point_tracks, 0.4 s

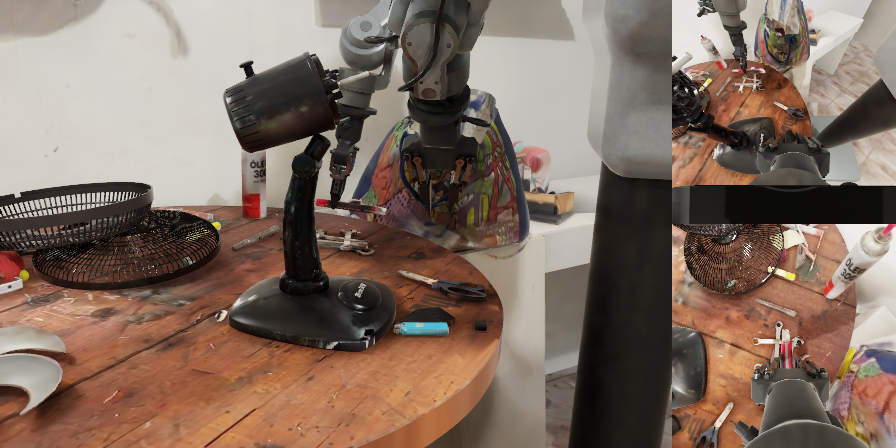R -1 -43 1336, -18 94 30, 17 -27 95, 29. L 139 -24 926, 11 67 73, 98 7 -21, 26. Camera 411, 1 -96 -28
0: (346.8, 141.7, 1.300)
1: (333.2, 205.1, 1.313)
2: (337.5, 199.0, 1.360)
10: (439.9, 138.5, 0.838)
11: (457.3, 207.6, 0.921)
12: (422.6, 205.4, 0.931)

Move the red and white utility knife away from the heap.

0: (308.6, 131.1, 1.395)
1: (303.1, 189.9, 1.417)
2: (302.7, 187.7, 1.436)
10: (440.0, 138.5, 0.838)
11: (457.3, 207.7, 0.922)
12: (422.7, 205.4, 0.931)
